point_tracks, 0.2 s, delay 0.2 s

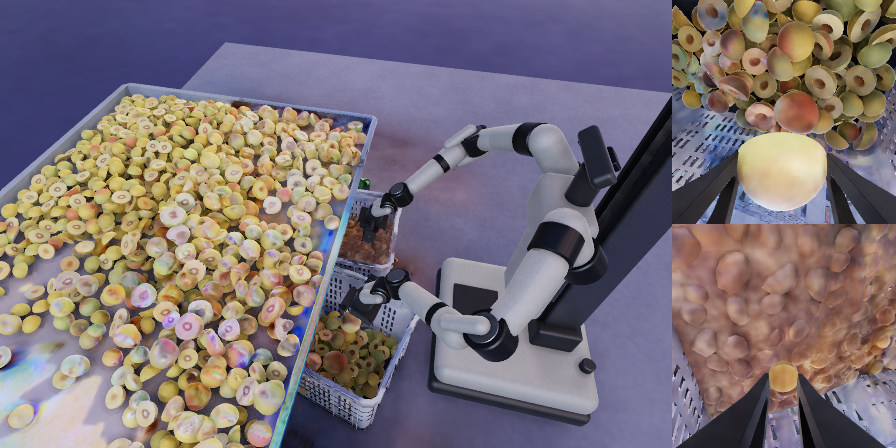R 115 27 1527, -19 56 81, -95 -31 -1, 18. L 52 280 1230, -25 64 73, 86 49 -13, 57. Camera 1399, 1 -68 -74
0: (375.9, 212.3, 1.431)
1: (372.2, 232.9, 1.527)
2: (362.3, 229.7, 1.527)
10: (365.7, 297.5, 1.143)
11: (364.6, 324.7, 1.225)
12: (342.2, 311.4, 1.235)

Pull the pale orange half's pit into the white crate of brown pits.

0: (373.8, 217.6, 1.455)
1: (369.3, 237.3, 1.552)
2: (360.7, 234.4, 1.551)
10: (358.0, 310.1, 1.188)
11: (356.7, 335.6, 1.270)
12: (335.8, 322.9, 1.279)
